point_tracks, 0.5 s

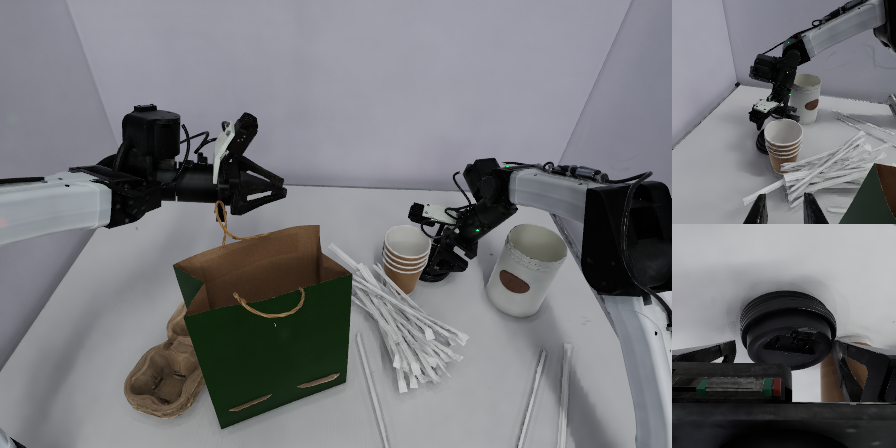R 214 64 902, -49 55 67, -30 61 -73, 89. L -90 -56 649, 95 3 32, 22 64 -73, 22. Camera 676, 3 -75 -66
0: (477.0, 222.7, 0.822)
1: (439.6, 237.8, 0.942)
2: (433.2, 271.8, 0.862)
10: (194.5, 182.3, 0.610)
11: (278.8, 195.4, 0.633)
12: (275.4, 179.6, 0.664)

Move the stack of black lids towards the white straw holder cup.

0: (477.0, 222.7, 0.822)
1: (439.5, 238.9, 0.939)
2: (433.4, 270.7, 0.865)
10: (194.5, 182.3, 0.610)
11: (278.8, 195.5, 0.633)
12: (275.4, 179.5, 0.664)
